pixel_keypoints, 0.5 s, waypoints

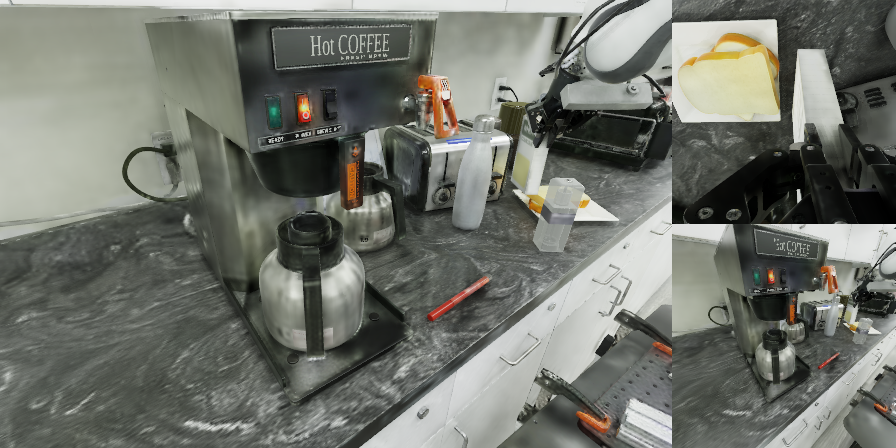R 451 -180 764, 4 60 80, -100 -1 6, 20. Camera 428, -2 -88 -48

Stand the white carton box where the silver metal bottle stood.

R773288623753354608744353611
